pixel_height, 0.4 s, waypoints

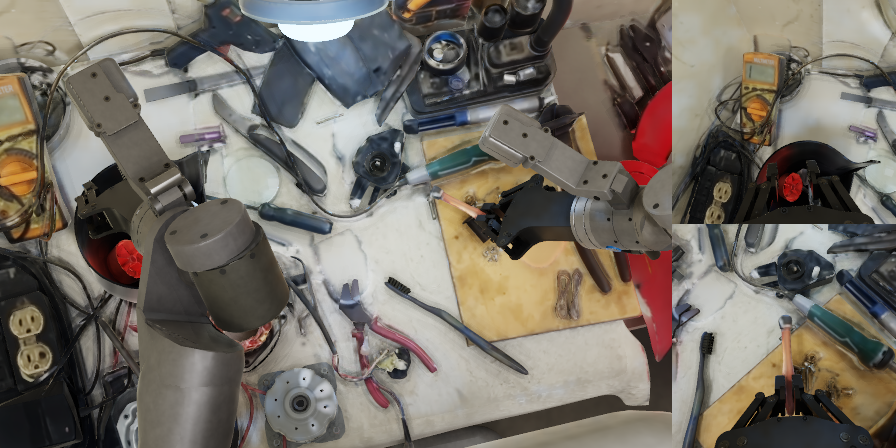R 160 898 306, -54 80 27, 48 3 88, 7. L -206 765 293, -51 69 52, 80 16 57, 29. Camera 965, 0 95 31, 100 0 0

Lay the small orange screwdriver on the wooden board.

R539215055501518495493 L114184199500501499501
